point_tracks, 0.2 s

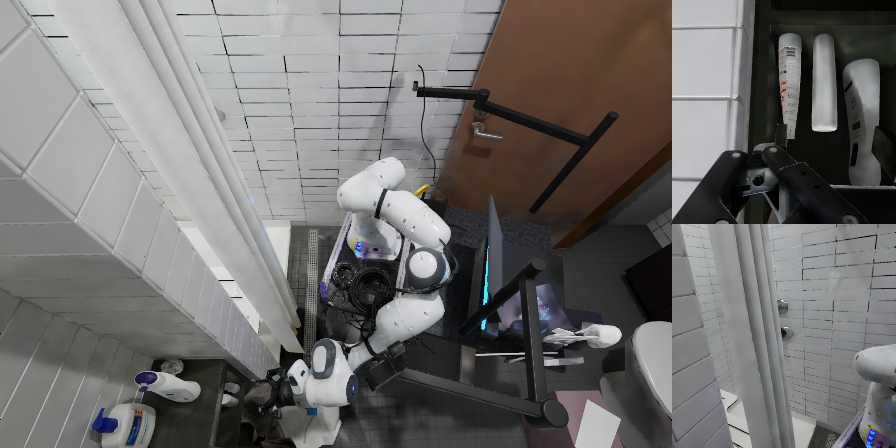R -252 544 1017, -87 26 42, -2 82 -57, 62. Camera 1120, 0 -57 -82
0: (287.5, 392.3, 0.967)
1: (259.6, 379.6, 1.041)
2: (255.3, 408.6, 0.994)

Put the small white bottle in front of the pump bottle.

0: (278.4, 394.2, 0.983)
1: (248.7, 385.2, 1.044)
2: (245.8, 408.9, 1.006)
